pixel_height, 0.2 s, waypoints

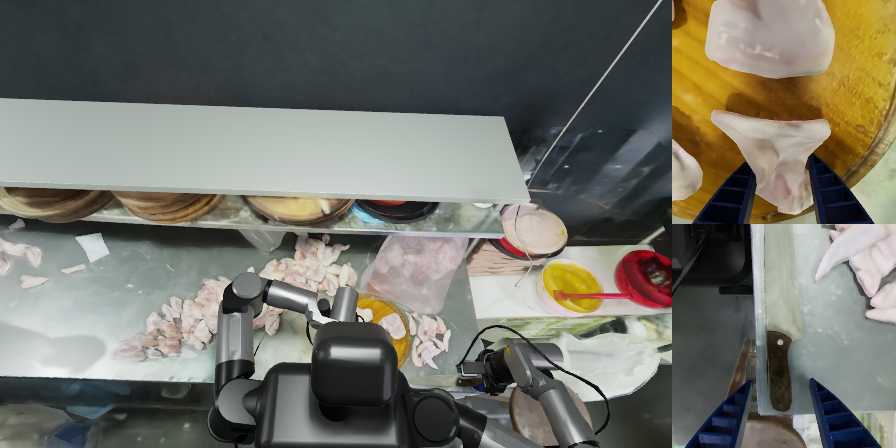R 460 1204 224, -18 98 1, 1 -1 100, 45. L 60 1242 341, 7 100 -2, -29 1 -96, 37. Camera 1280, 2 84 55, 100 -2 0

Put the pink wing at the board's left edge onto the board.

R475378076500500500501 L345342038500499500463
